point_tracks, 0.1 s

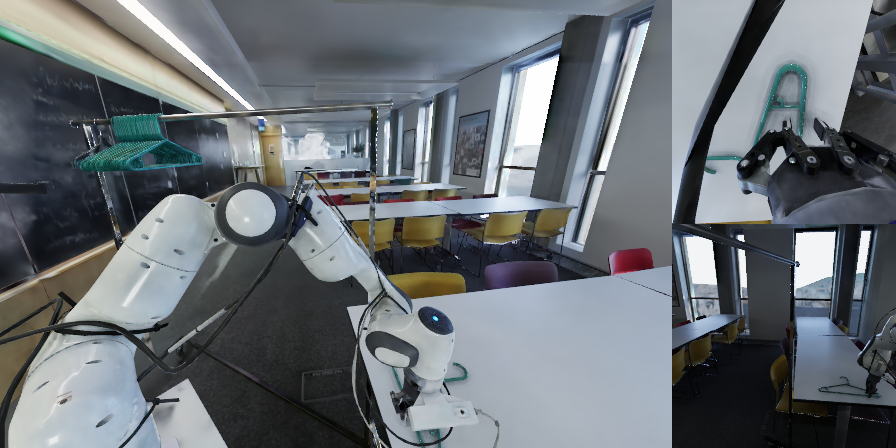R 202 502 624, 1 91 42, -100 4 -8, 44. Camera 683, -3 -96 -28
0: (419.3, 386.5, 0.575)
1: (424.7, 413.9, 0.627)
2: (401.1, 416.4, 0.622)

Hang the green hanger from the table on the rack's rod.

0: (419.9, 388.6, 0.577)
1: (425.2, 415.5, 0.630)
2: (401.7, 418.1, 0.624)
